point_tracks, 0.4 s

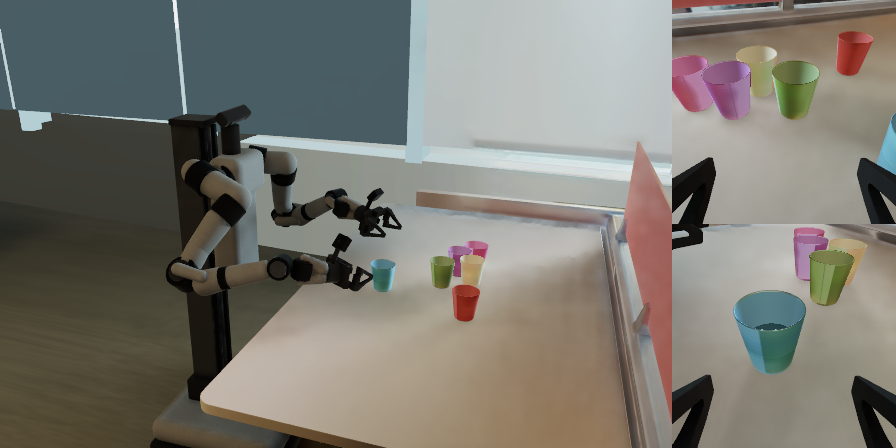R 67 139 1742, 76 4 65, 62 26 -74, 89. L 178 20 1959, 75 45 -48, -63 27 -73, 89. Base. Camera 821, 0 -94 -34
0: (327.5, 272.7, 1.664)
1: (347.2, 266.2, 1.783)
2: (371.8, 278.2, 1.702)
10: (362.3, 213.9, 2.017)
11: (381.0, 235.0, 1.919)
12: (400.0, 225.7, 1.999)
base: (0.000, 0.000, 0.000)

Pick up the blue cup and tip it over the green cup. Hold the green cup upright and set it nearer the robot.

10: (362.4, 213.9, 2.017)
11: (381.1, 235.0, 1.919)
12: (400.0, 225.7, 1.999)
base: (0.017, -0.002, 0.000)
